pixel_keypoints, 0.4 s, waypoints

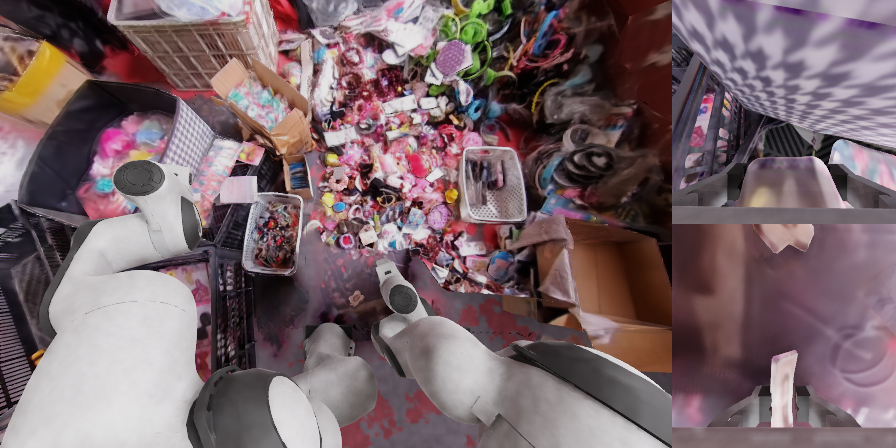R 204 228 812, 13 14 98, -36 -92 18, 18. L -432 -36 618, -37 15 92, 1 -99 16, 65. Camera 859, -4 -19 -98

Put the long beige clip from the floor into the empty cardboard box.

R563581423560581436557571434 L337466500352462499349501501
